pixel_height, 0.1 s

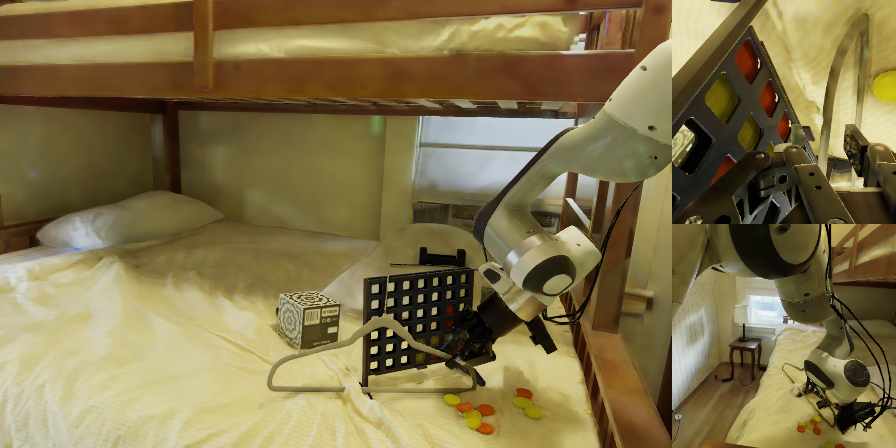R 250 444 838, -57 79 23, 4 31 -95, 35. Camera 506, 1 21 98, 100 -4 0

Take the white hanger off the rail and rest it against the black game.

R452354068500500500501
